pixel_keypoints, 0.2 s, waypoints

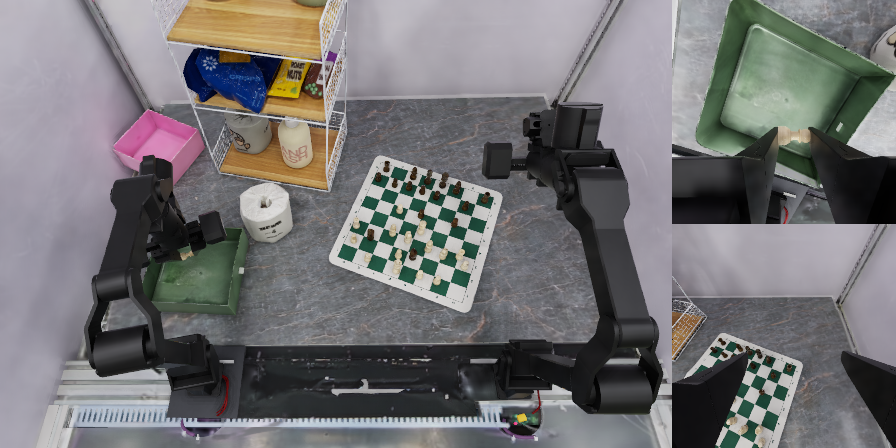R 346 -133 816, 4 -37 93, 100 -1 -5, 86. L -307 63 924, 1 45 89, 93 -32 15, 25. Camera 946, -3 -50 -87

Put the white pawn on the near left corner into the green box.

R715416500659392500718390500 L335513519364546516346555518
